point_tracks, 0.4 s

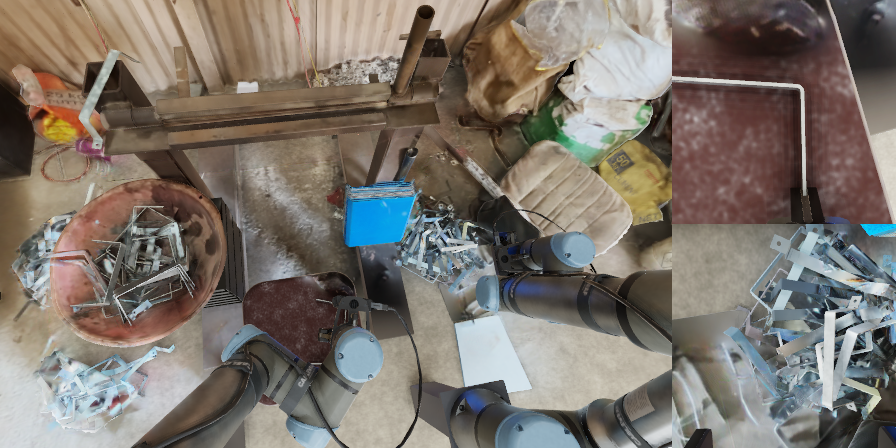R 474 106 995, -9 17 98, -14 -98 16, 86. L 19 270 824, -5 19 98, 99 12 2, 2. Camera 1286, 6 -34 -94
0: (521.0, 256.5, 0.877)
1: (499.4, 277.6, 0.986)
2: (491.7, 242.0, 1.003)
10: (347.8, 340.9, 0.706)
11: (348.3, 334.1, 0.824)
12: (339.3, 333.1, 0.823)

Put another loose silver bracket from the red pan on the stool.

0: (521.0, 256.6, 0.877)
1: (499.4, 277.7, 0.986)
2: (491.7, 241.9, 1.003)
10: (347.9, 340.8, 0.703)
11: (352.1, 334.1, 0.821)
12: (336.4, 332.3, 0.820)
